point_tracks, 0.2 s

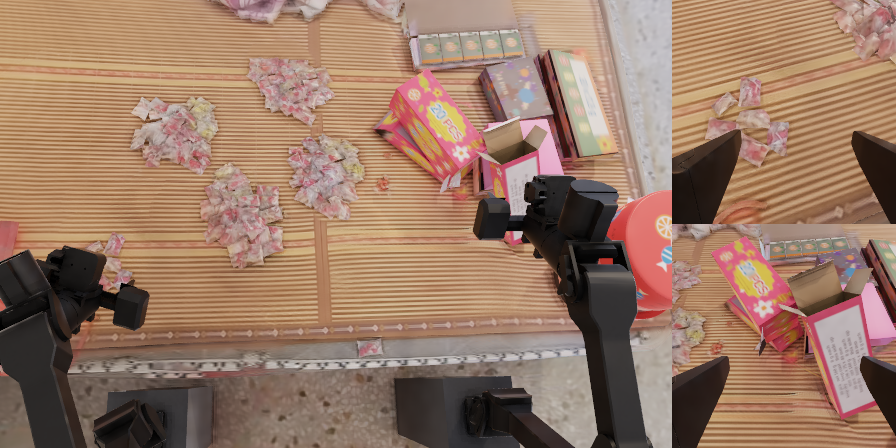R 295 -42 845, -12 -50 86, 99 -1 13, 86. L -380 91 866, 7 -27 96, 96 28 1, 73. Camera 1012, 12 -28 -95
0: (552.1, 237.0, 0.742)
1: (486.0, 198.5, 0.838)
2: (547.4, 198.5, 0.852)
10: (68.0, 309.3, 0.751)
11: (135.3, 286.6, 0.867)
12: (81.5, 270.9, 0.866)

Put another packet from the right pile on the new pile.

0: (552.2, 237.2, 0.742)
1: (486.1, 198.5, 0.838)
2: (547.5, 198.5, 0.852)
10: (72.1, 320.2, 0.741)
11: (138.4, 295.1, 0.857)
12: (85.7, 279.6, 0.856)
